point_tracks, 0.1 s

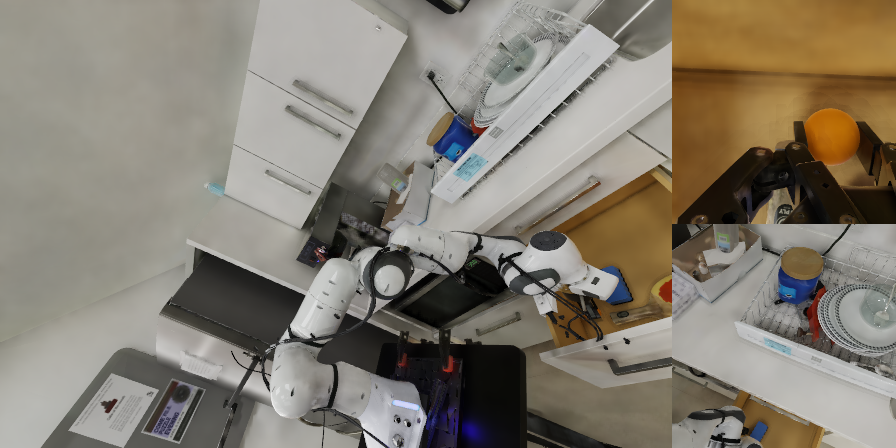R 745 256 784, 68 64 37, 21 -65 73, 40. Camera 542, -89 -43 -15
0: (578.2, 289.6, 0.739)
1: (597.4, 321.5, 0.762)
2: (587.3, 303.1, 0.806)

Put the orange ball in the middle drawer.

0: (579.0, 290.4, 0.739)
1: (598.4, 321.4, 0.763)
2: (588.4, 302.4, 0.807)
